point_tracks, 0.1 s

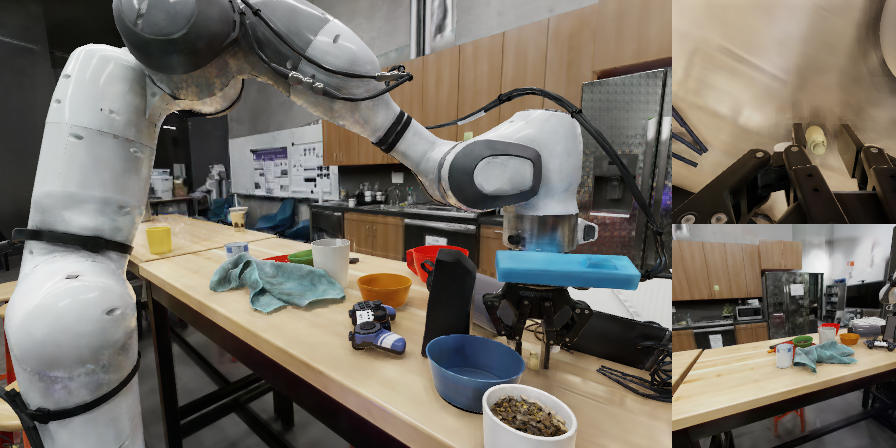R 284 194 498, 4 99 15, -94 -1 35, 31. Camera 295, -4 -99 -15
0: (535.3, 277.7, 0.480)
1: (551.6, 359.9, 0.489)
2: (511.8, 354.6, 0.507)

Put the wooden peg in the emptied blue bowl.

0: (537.0, 277.1, 0.480)
1: (553.6, 359.3, 0.489)
2: (513.6, 354.1, 0.507)
